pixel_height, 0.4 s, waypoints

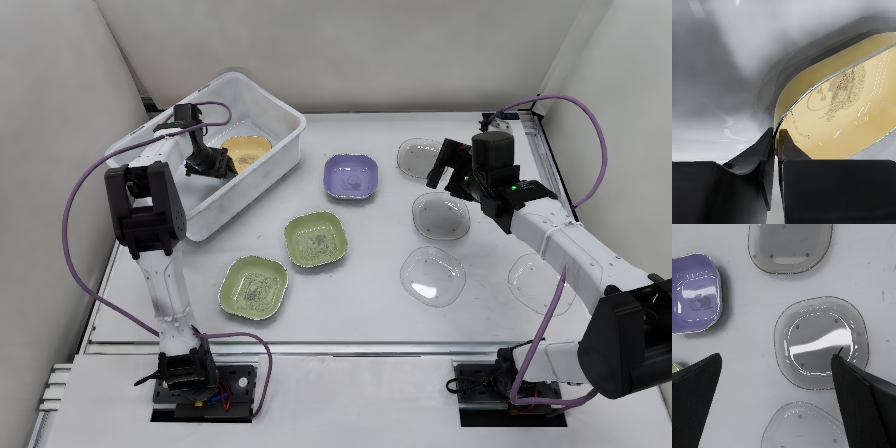R 232 674 509, -7 59 80, 95 29 -13, 83. L -296 814 642, 5 93 36, 20 -36 91, 5. Camera 856, -2 86 51, 100 2 0

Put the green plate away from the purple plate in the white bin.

R450180182 L230172053501500500518
